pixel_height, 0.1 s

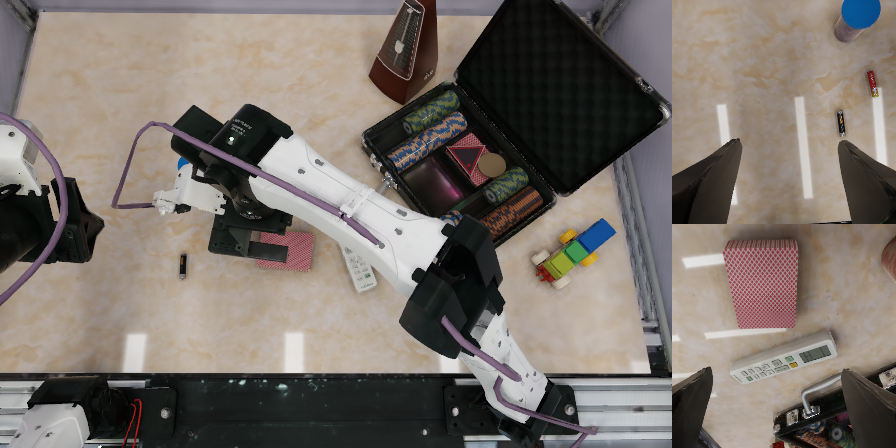R -72 662 218, -9 100 3, 12 -2 99, 94. L -333 563 194, 6 68 73, 100 0 -8, 69. Camera 779, 1 95 31, 100 -1 0

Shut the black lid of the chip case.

R341187184511517507501 L066217216500500500501
